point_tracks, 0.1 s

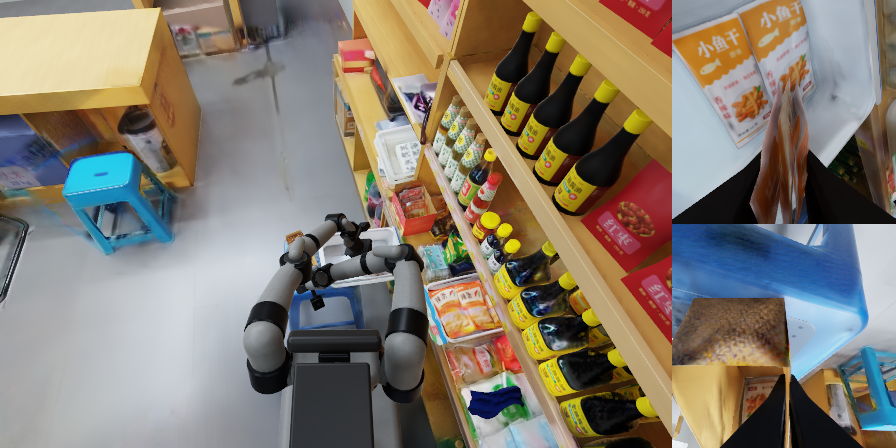R -119 212 1354, -20 13 97, -89 39 -24, 2. L 128 133 1369, 55 56 62, 78 -9 -62, 24. Camera 1306, -2 -56 -83
0: (308.7, 280.6, 1.237)
1: (307.3, 278.7, 1.356)
2: (302.0, 281.2, 1.351)
10: (353.0, 242.3, 1.295)
11: (374.2, 258.6, 1.355)
12: (364.6, 258.9, 1.382)

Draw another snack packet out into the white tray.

0: (308.7, 280.6, 1.237)
1: (307.1, 278.8, 1.356)
2: (302.3, 281.0, 1.351)
10: (352.6, 243.4, 1.298)
11: (378.6, 259.5, 1.345)
12: (360.0, 260.4, 1.398)
